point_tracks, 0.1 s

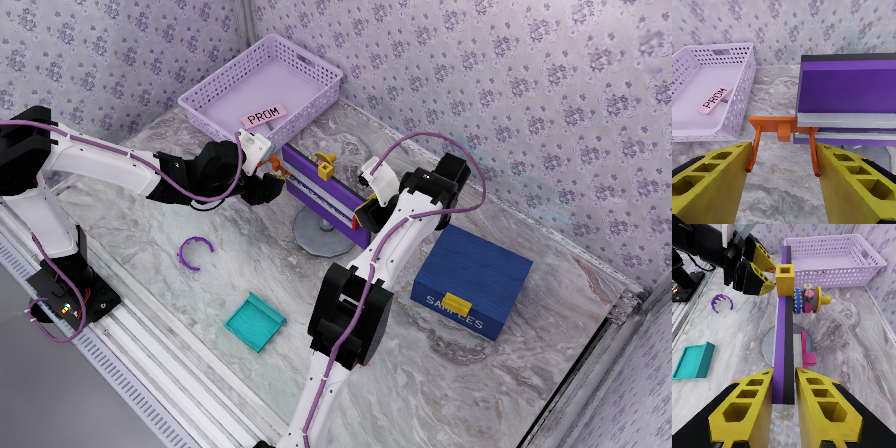R 56 -30 1088, -59 -7 81, 67 -60 43, 18. L -141 -108 1200, 57 -24 79, 74 56 -36, 58. Camera 1057, -1 -57 -82
0: (409.6, 211.4, 0.991)
1: (359.1, 213.8, 1.080)
2: (372.3, 202.0, 1.096)
10: (227.1, 182.9, 1.105)
11: (281.7, 182.3, 1.186)
12: (255.3, 162.2, 1.214)

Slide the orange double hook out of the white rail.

0: (410.3, 211.0, 0.991)
1: (360.2, 213.1, 1.080)
2: (373.2, 201.2, 1.096)
10: (221.0, 178.9, 1.112)
11: (274.8, 177.6, 1.193)
12: (250.3, 159.0, 1.219)
